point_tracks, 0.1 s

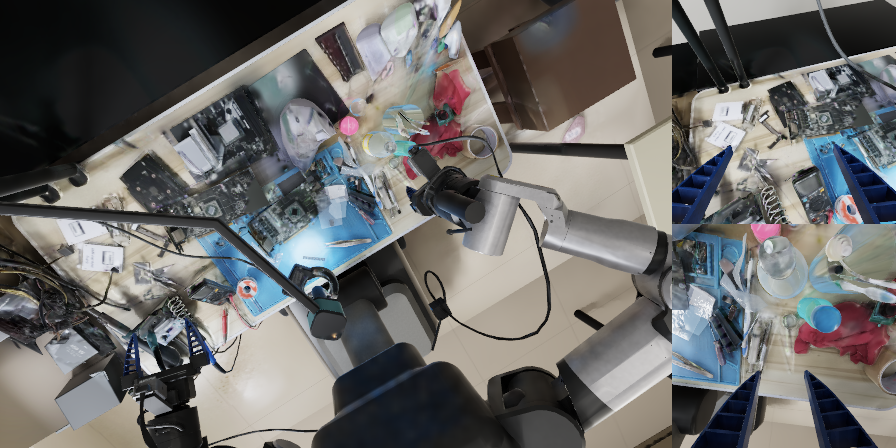R 190 -93 880, -23 -29 93, 77 -64 -1, 43. L -353 220 779, -28 -90 32, 96 -27 7, 102. Camera 1003, 15 26 -95
0: (444.6, 194.8, 0.769)
1: (408.3, 192.1, 0.881)
2: (429.6, 174.5, 0.880)
10: (170.3, 394.2, 0.740)
11: (191.8, 323.7, 0.783)
12: (132.3, 341.0, 0.775)

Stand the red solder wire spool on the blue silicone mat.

0: (443.9, 182.3, 0.759)
1: (407.6, 181.1, 0.871)
2: (430.1, 164.0, 0.871)
